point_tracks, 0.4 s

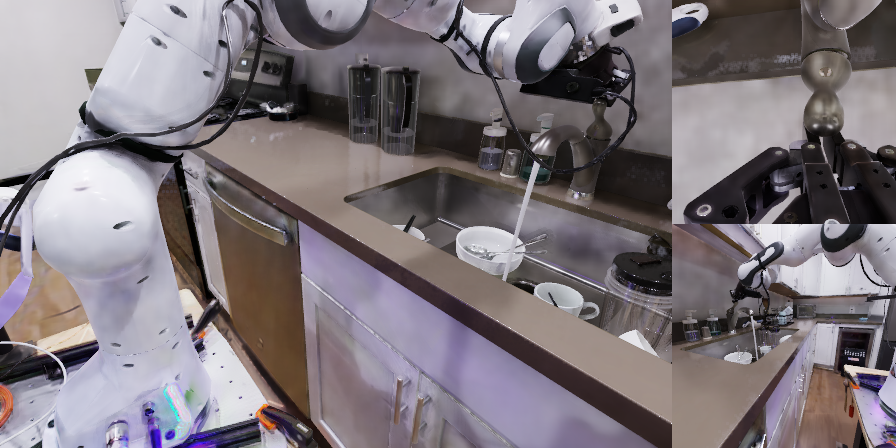R 547 -253 769, 70 38 60, -46 -40 80, 10. Camera 364, -2 -89 -46
0: (588.7, 60.6, 0.697)
1: (614.9, 99.6, 0.757)
2: (599.4, 97.6, 0.781)

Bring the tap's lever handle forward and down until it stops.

0: (589.4, 47.9, 0.685)
1: (626.2, 91.0, 0.729)
2: (589.7, 87.2, 0.785)
